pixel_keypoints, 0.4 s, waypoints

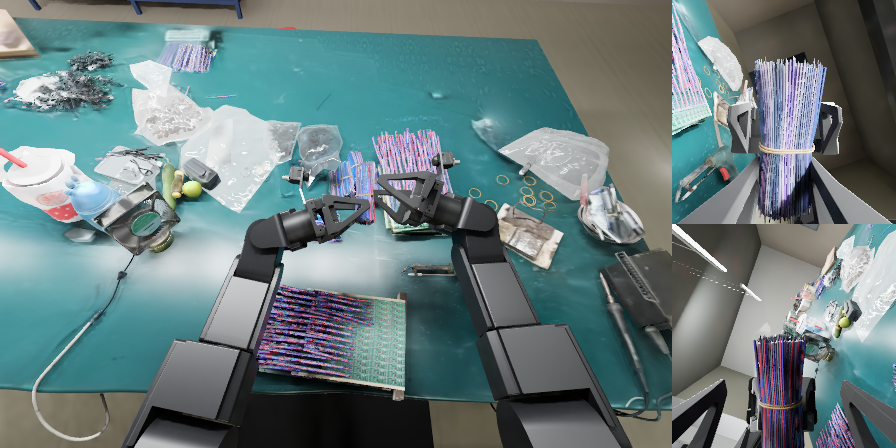R 79 -62 527, -93 -36 5, -1 16 99, 87. L 44 -28 520, 95 -31 8, 3 -17 -99, 36. Base. Camera 651, 3 -50 -87

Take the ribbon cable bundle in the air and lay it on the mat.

R598476504538426510531452499 L461509501527473525525479477 B500500500
